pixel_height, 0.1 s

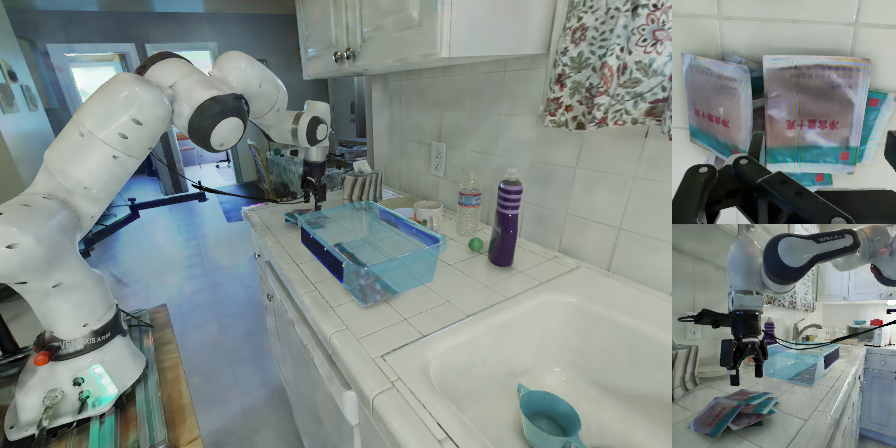R -110 376 1073, -15 99 2, 48 9 -87, 88. Camera 438, -3 38 92, 100 7 0

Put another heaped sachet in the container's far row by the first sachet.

R312212044501503499501
